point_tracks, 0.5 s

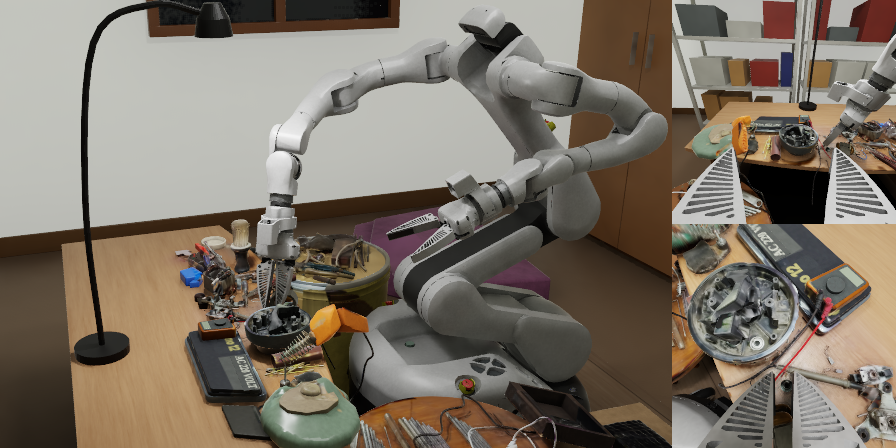R -154 196 1841, -9 100 0, -96 -8 27, 22. L 149 49 1707, -88 45 -15, -33 -35 88, 119. Camera 864, 0 -94 -34
0: (276.2, 255.8, 1.841)
1: (280.3, 306.7, 1.835)
2: (263.7, 304.7, 1.846)
10: (449.4, 221.7, 1.725)
11: (390.9, 234.9, 1.768)
12: (416.5, 258.2, 1.646)

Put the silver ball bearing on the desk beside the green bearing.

0: (269.1, 238.5, 1.795)
1: (278.4, 290.0, 1.787)
2: (259.7, 290.1, 1.786)
